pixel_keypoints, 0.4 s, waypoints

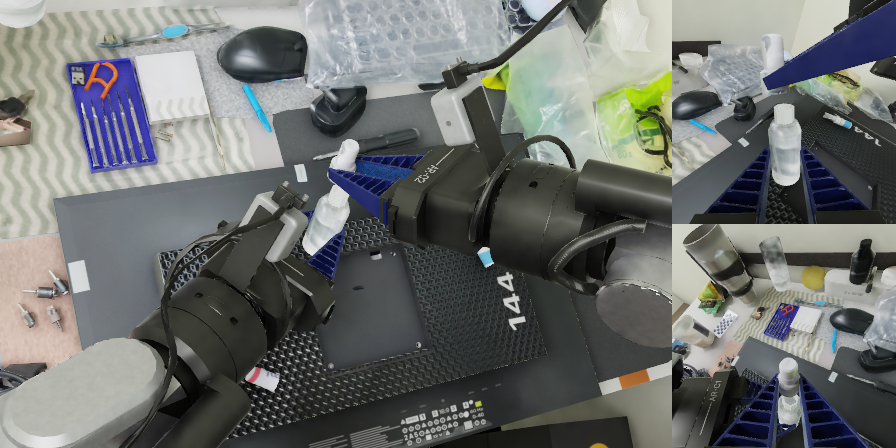R 8 -50 762, -83 -30 46, 55 -49 67, 22. L -10 2 813, 53 -53 66, 81 56 -20, 31. Camera 847, 33 -29 -90

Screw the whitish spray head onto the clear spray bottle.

R629480503502428513514413494 L410615504495509504478492497
